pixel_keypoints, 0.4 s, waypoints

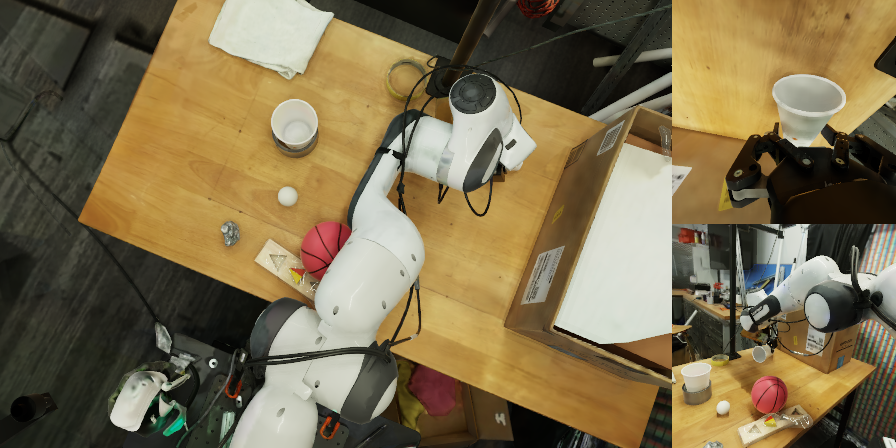R 329 -141 1347, 34 17 92, 9 -98 15, 72. Camera 1361, 0 -13 -99

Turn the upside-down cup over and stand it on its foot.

R661363488668425490671353488
